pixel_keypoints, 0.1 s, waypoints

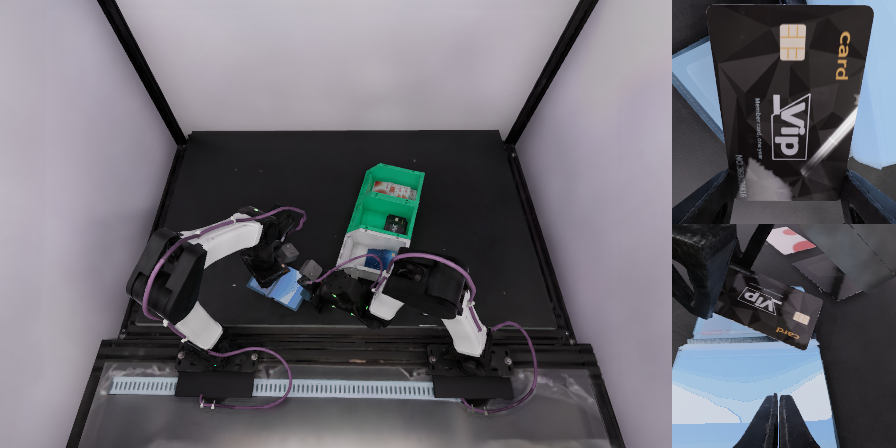R -90 157 993, -78 -18 60, 51 -74 44, 0. L -198 141 992, -15 56 81, 63 69 -36, 53. Camera 965, -2 -51 -86

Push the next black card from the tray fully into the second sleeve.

R501608506466594508470585508 L425544502432590503419563501
